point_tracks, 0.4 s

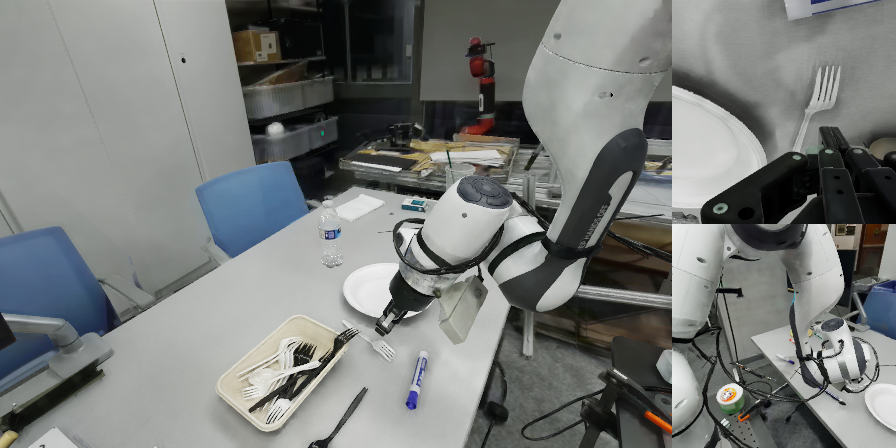R 91 205 637, -29 72 63, -58 39 -72, 3. Camera 535, -7 -89 -44
0: (409.4, 292.5, 0.562)
1: (385.4, 325.0, 0.645)
2: (379.8, 332.3, 0.629)

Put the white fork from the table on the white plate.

0: (397.7, 285.7, 0.567)
1: (392.1, 317.5, 0.661)
2: (371.6, 338.3, 0.615)
